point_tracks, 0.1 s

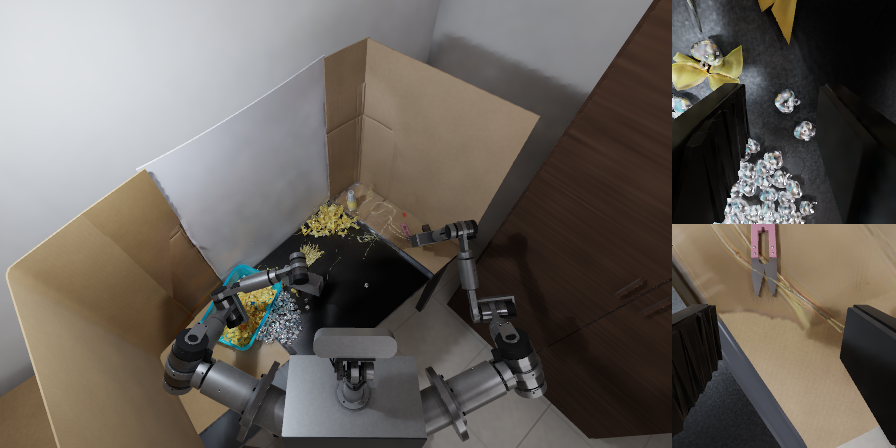R 350 68 1445, -7 15 99, 98 -18 10, 60. L -118 270 1377, 1 55 84, 94 28 -20, 33. Camera 1342, -1 -55 -83
0: (432.1, 237.5, 1.327)
1: (412.6, 242.7, 1.441)
2: (431.4, 239.0, 1.449)
10: (302.8, 280.8, 1.276)
11: (311.9, 295.8, 1.371)
12: (299.2, 291.4, 1.382)

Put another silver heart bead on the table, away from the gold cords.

0: (432.0, 237.5, 1.327)
1: (412.6, 242.7, 1.441)
2: (431.4, 239.0, 1.449)
10: (303.7, 284.4, 1.292)
11: (312.0, 298.7, 1.388)
12: (300.8, 294.8, 1.397)
